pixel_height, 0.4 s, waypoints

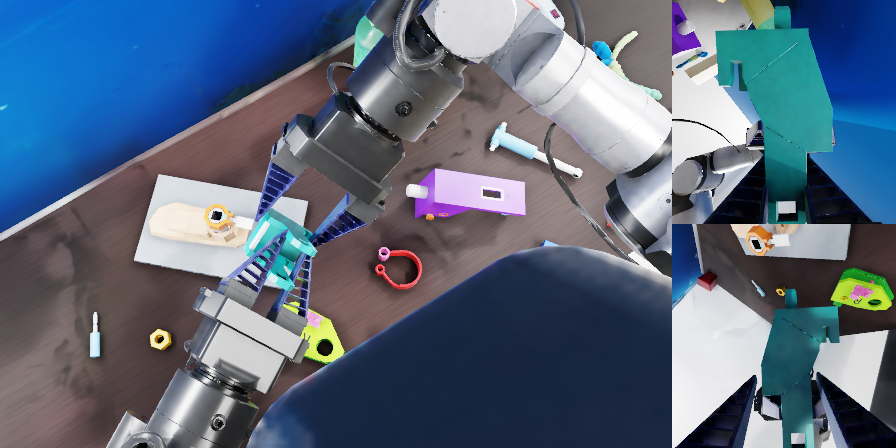R -53 655 196, -62 63 -48, 79 48 -38, 61. L -43 638 172, 42 0 91, -80 -48 37, 28. Camera 878, 0 96 29, 100 0 0

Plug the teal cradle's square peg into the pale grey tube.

R295218232500500500501 L294245240500500500472
